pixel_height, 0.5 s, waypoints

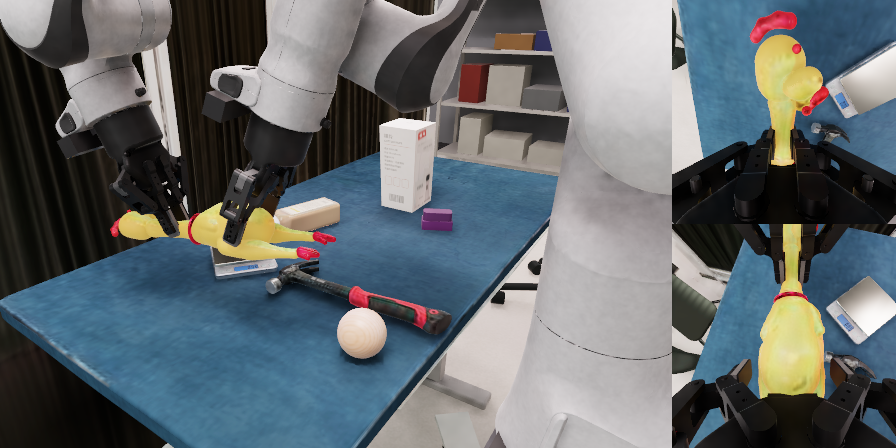R -111 241 577, -34 93 13, 33 -1 94, 85. L -224 252 621, 38 91 -13, 34 -1 94, 15. Camera 390, 0 38 92, 100 0 0

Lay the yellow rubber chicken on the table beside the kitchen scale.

R262185202498502498501 L177221137498500499485
